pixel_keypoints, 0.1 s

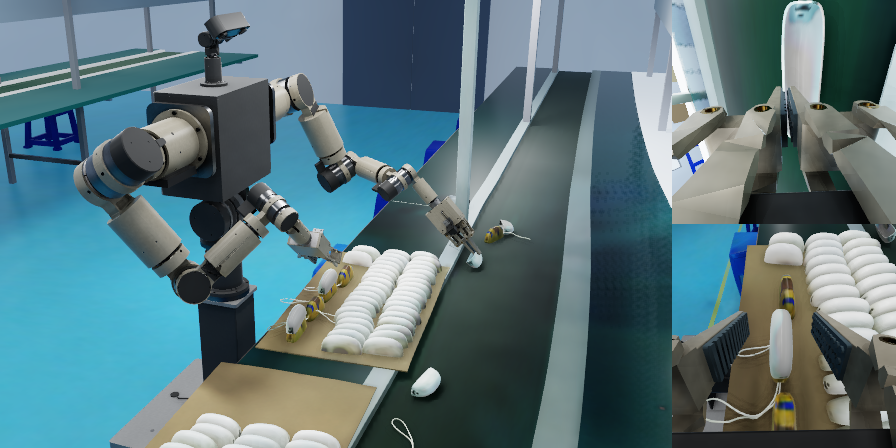R -28 97 1927, 27 34 90, 94 11 -32, 52. L 423 82 2226, 64 76 -3, -67 59 45, 2. Camera 861, 0 -94 -34

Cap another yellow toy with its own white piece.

R476534500478552499501558501 L613489498637536497640533499
